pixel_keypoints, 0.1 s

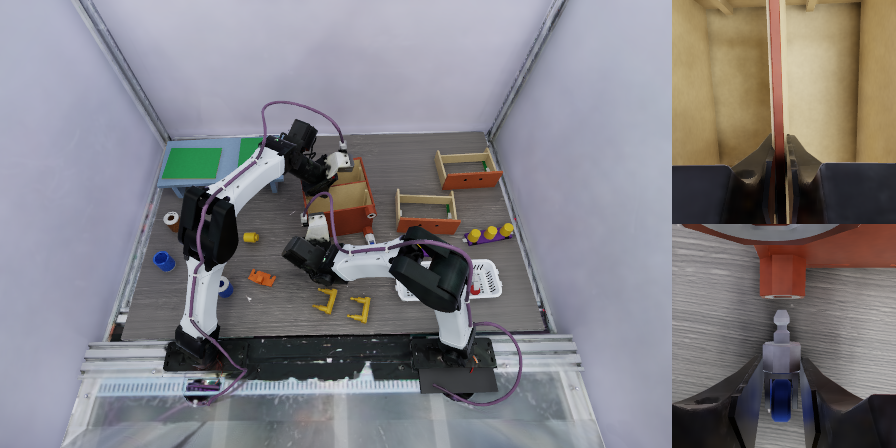R -51 95 999, -12 -25 96, 98 -16 8, 24. L -28 -90 1001, 63 29 72, 15 87 -47, 8. Camera 929, -1 -51 -86

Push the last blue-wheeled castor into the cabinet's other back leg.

R485576499480551501487550498 L459430501490458505489449501
